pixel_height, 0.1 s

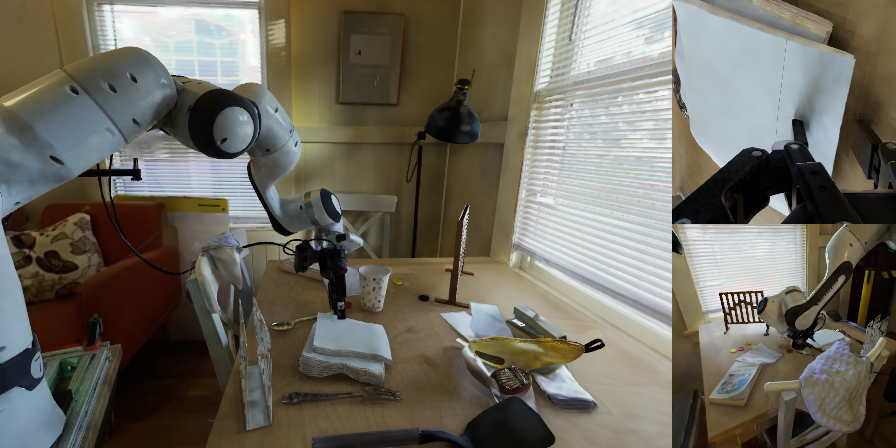R 17 411 741, 14 71 -69, -14 70 70, 34. Camera 438, 0 23 97, 100 -2 0

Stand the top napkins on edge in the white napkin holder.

R340317027500500500497
